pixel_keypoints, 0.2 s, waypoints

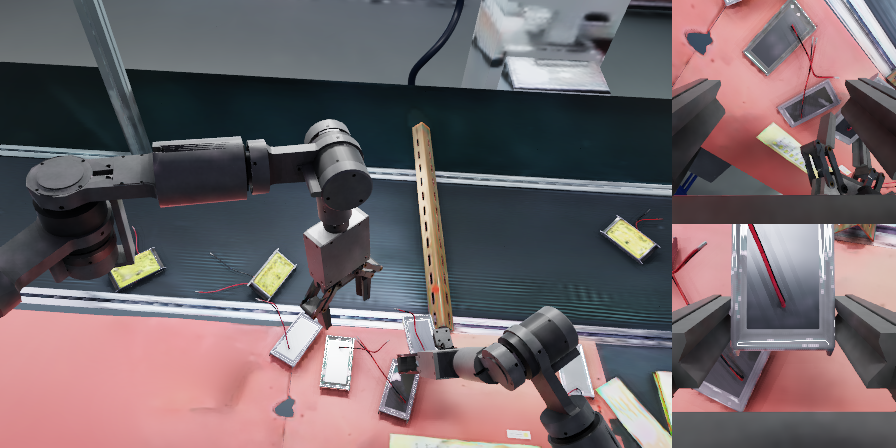R 167 251 986, -11 22 97, 99 -6 12, 58. L 14 143 901, 7 70 71, 76 -49 42, 72. Camera 998, 2 -64 -77

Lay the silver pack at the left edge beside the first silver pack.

R631728520599723524633727512 L504558500529603501486651499
